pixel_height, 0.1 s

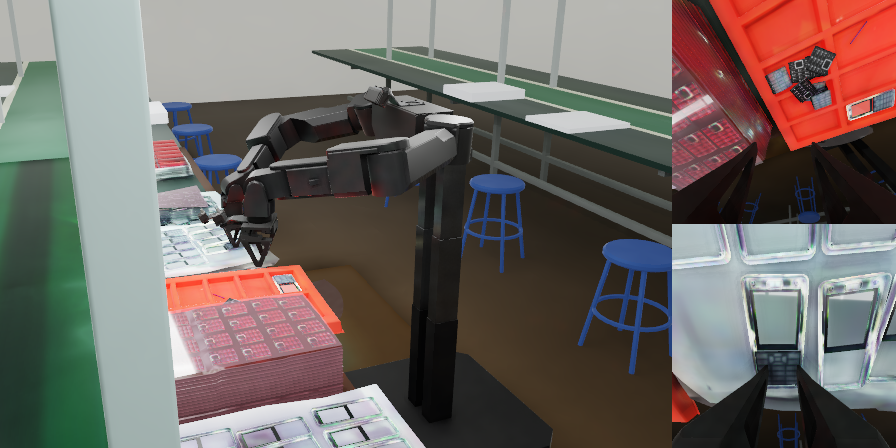R -307 767 1945, -2 100 0, -38 0 92, 33. L -172 614 1466, 0 100 0, 8 0 100, 62. Base. Camera 812, 0 34 94, 100 0 0

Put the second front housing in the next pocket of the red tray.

R235241049501500498499 L261256198500500500501 B500500500
